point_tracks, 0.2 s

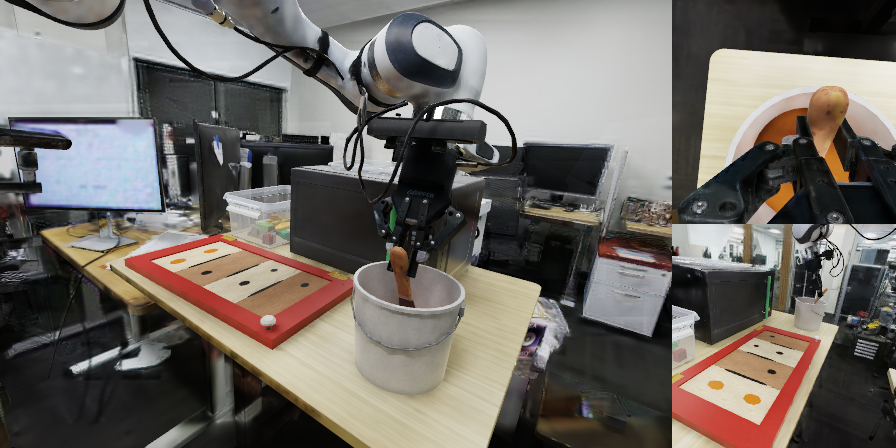R 92 58 447, -28 95 -11, -83 -18 52, 23. Camera 354, 5 -96 -27
0: (424.5, 184.1, 0.460)
1: (417.7, 270.0, 0.436)
2: (388.5, 262.2, 0.458)

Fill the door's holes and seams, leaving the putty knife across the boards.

0: (421.4, 207.8, 0.475)
1: (407.5, 290.0, 0.460)
2: (394.3, 285.9, 0.470)
